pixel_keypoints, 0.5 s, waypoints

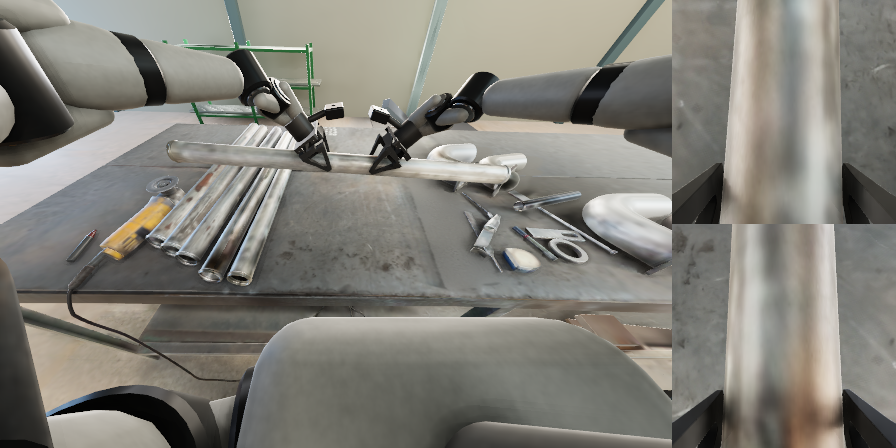R 101 -165 525, -69 51 51, 0 -71 70, 56. L -24 -172 518, 57 56 60, 3 72 -69, 57. Base. Camera 462, 2 -70 -72

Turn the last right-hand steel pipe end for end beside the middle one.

R573371519536424545534414490 L460343480492406507492397453 B500500500
